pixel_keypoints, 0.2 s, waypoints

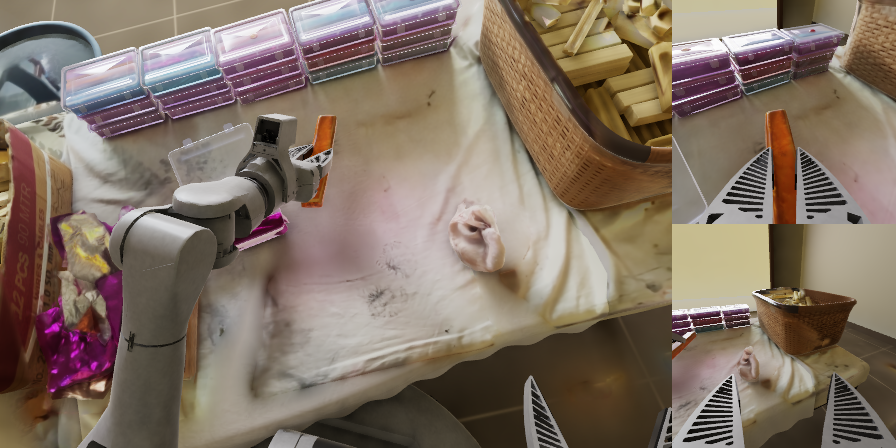R 276 190 432, 27 -70 66, 96 16 -23, 118. L -32 -129 743, 33 -38 86, 94 24 -26, 30. Camera 700, -13 -40 -91

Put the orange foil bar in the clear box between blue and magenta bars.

L419422471471404467450390468
